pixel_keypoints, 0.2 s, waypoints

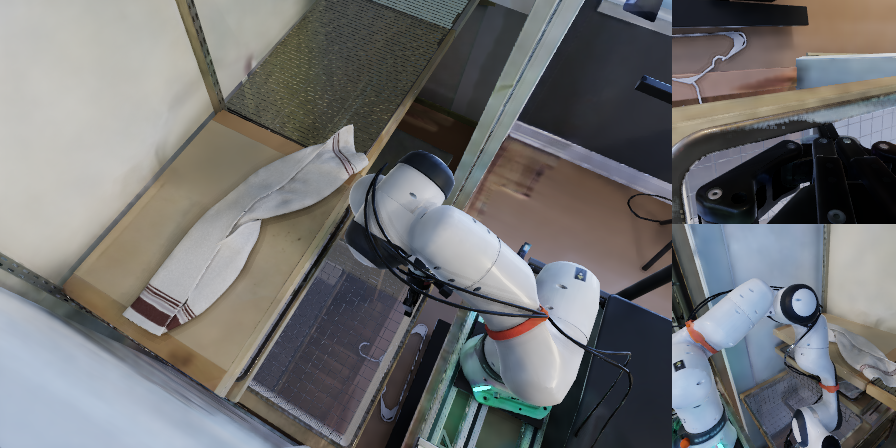R 219 267 1312, -15 85 51, -48 39 -79, 0. Camera 920, 0 -45 -89

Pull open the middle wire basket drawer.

R580575475573614489566631464
